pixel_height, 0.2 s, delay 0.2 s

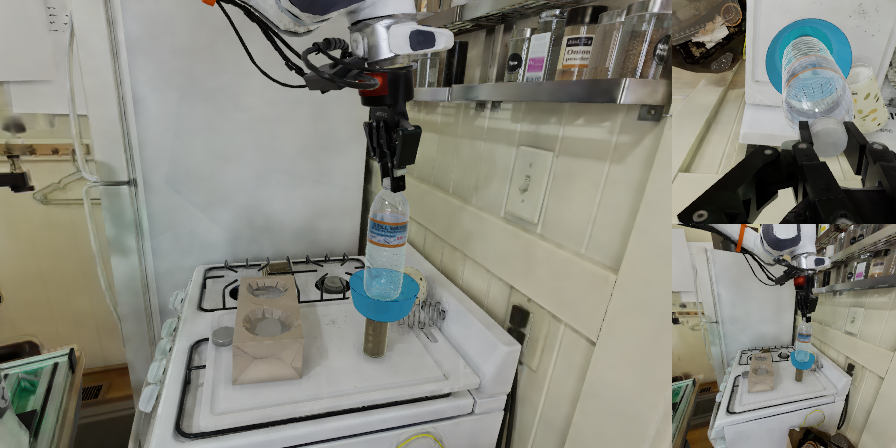R 93 119 550, 17 98 5, -32 1 95, 28. Camera 501, 2 33 94, 100 -5 0

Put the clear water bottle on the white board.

R372136453500500500473
